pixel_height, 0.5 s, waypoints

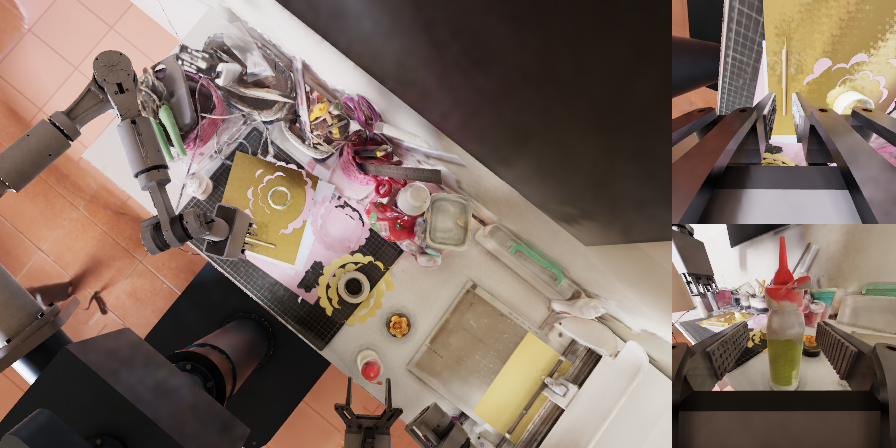R 69 1142 -245, 4 7 100, 100 0 -4, 71. L -190 1171 52, 11 99 -4, 27 1 96, 18. Camera 1247, 0 100 7, 100 0 0

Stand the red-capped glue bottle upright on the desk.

R370391124499500500501 L249239076500500500502
